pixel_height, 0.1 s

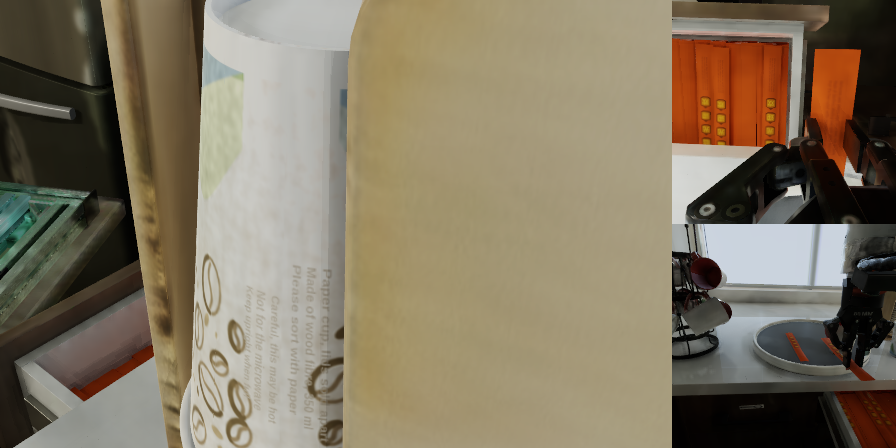R -23 370 826, -8 100 3, 63 3 77, 20. Camera 483, 0 53 85, 100 0 0

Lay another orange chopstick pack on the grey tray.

R356111105501498497480
